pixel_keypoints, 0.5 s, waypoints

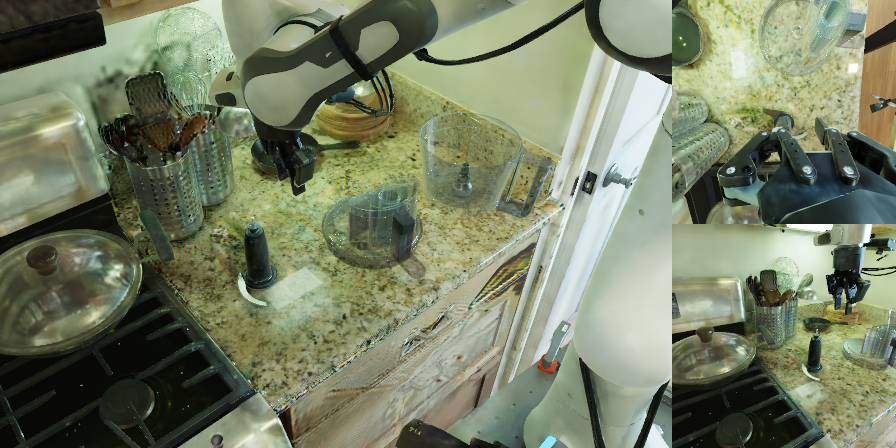R -73 -71 955, 9 65 75, 58 58 -57, 42. Camera 797, 0 -75 -66

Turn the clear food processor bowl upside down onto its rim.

R564365522569395533598426539
